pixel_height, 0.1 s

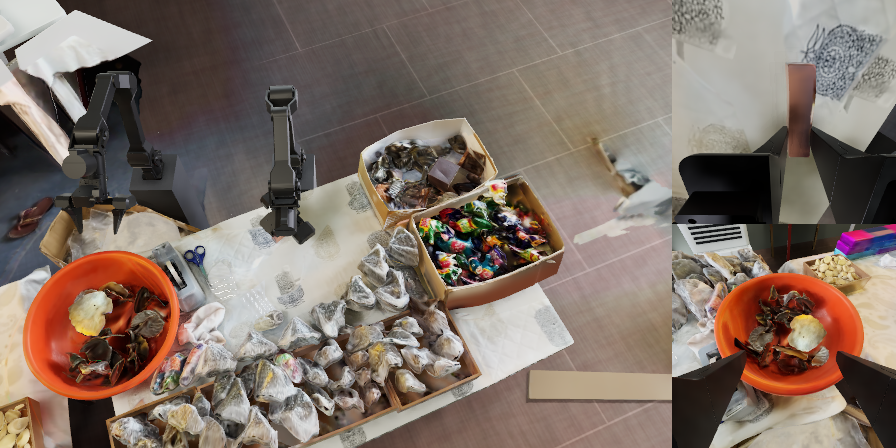R -619 1281 647, -3 64 -77, -100 -1 2, 85. L -149 1494 763, -3 100 1, -66 -2 75, 16. Camera 1558, 0 89 46, 100 1 0

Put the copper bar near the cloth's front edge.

R098229278500500500500 L278224046501521501484
